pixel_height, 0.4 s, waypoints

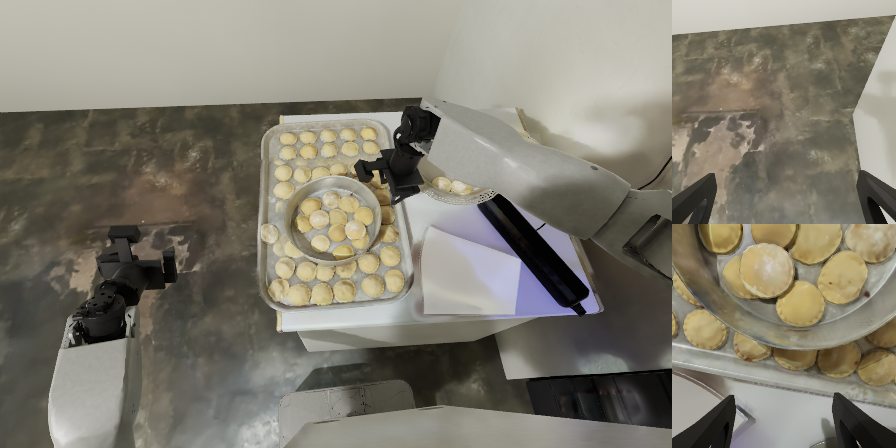R 137 666 430, -15 99 -8, -26 3 96, 60. L -393 669 270, -15 60 79, 99 13 9, 89. Base. Head -6 63. Camera 814, 1 89 46, 100 -1 0

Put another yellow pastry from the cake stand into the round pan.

R438169144499511499499 L150253145500500500500 B500500500 E500500
